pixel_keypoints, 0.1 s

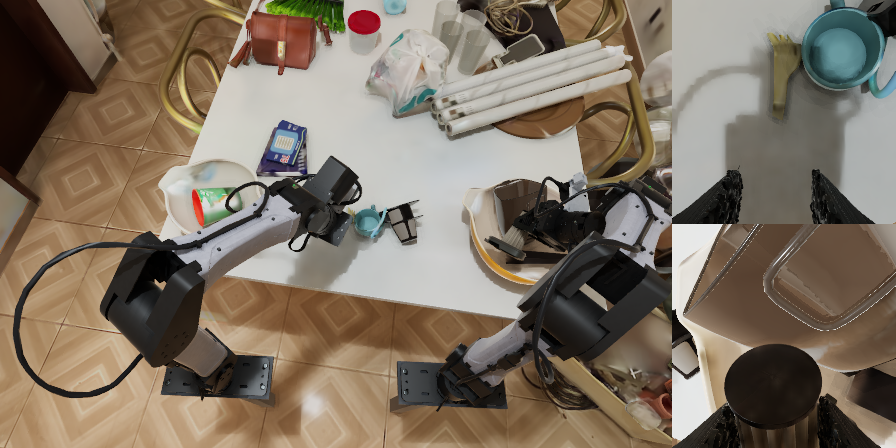R 387 5 818, -40 -2 92, 81 46 36, 38. L -10 3 844, 19 11 98, 87 43 -22, 36. Camera 858, 1 -46 -89

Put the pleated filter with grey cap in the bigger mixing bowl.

R746507502683496505698511500 L482491500507511500484493500
